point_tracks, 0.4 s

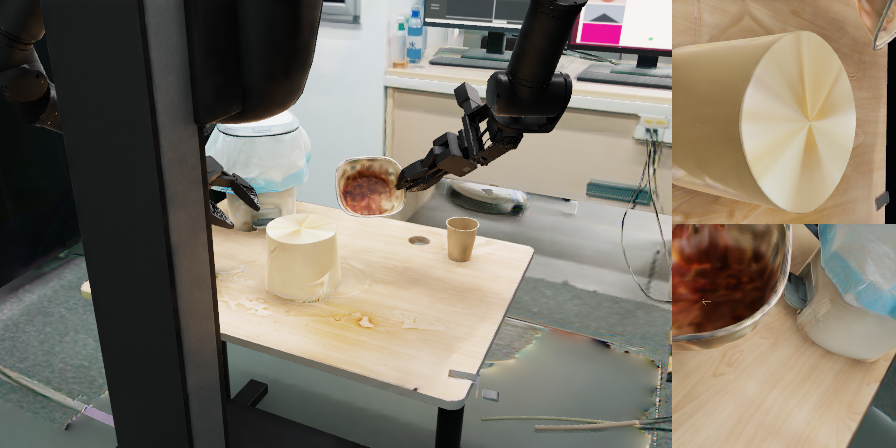R 138 -77 1363, -67 41 62, 74 27 62, 8. L -180 -6 1365, 73 68 -8, -44 38 -81, 92. Camera 680, 0 -91 -42
0: (447.7, 159.2, 1.289)
1: (398.1, 184.7, 1.355)
2: (407.3, 188.9, 1.372)
10: (207.3, 181.9, 1.375)
11: (233.5, 231.5, 1.320)
12: (263.2, 211.3, 1.411)

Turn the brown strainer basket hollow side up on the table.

0: (446.6, 168.7, 1.291)
1: (400.0, 194.0, 1.364)
2: (407.0, 198.2, 1.374)
10: (207.4, 181.9, 1.375)
11: (233.6, 231.5, 1.320)
12: (263.3, 211.2, 1.411)
